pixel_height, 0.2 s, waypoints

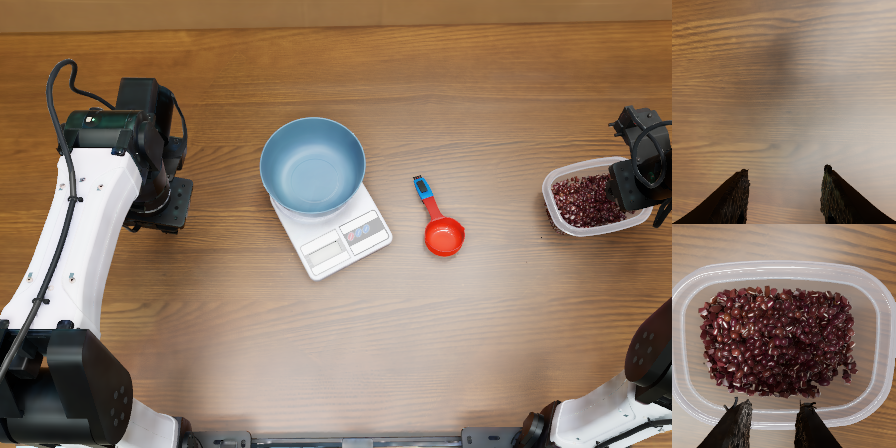R 400 768 326, -4 97 24, 97 -2 23, 18. L -269 735 273, -21 98 2, 97 21 -11, 33. Camera 904, -2 94 34, 100 2 0

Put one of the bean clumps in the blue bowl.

R620191134500500500501 L155219169500500500499
